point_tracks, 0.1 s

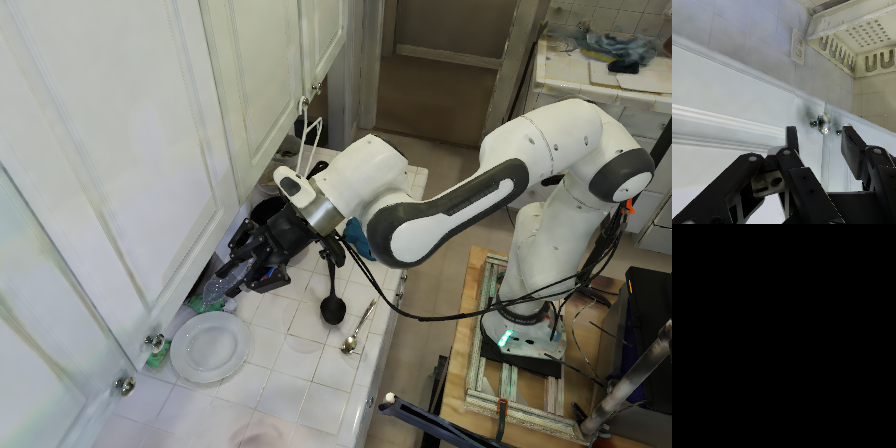R -176 95 804, -77 63 11, 50 70 -51, 32. Camera 1214, 0 -67 -74
0: (284.3, 236.0, 0.791)
1: (222.5, 269.8, 0.817)
2: (234.8, 294.1, 0.791)

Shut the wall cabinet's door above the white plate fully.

0: (296.8, 236.1, 0.793)
1: (235.8, 271.4, 0.820)
2: (248.7, 295.0, 0.792)
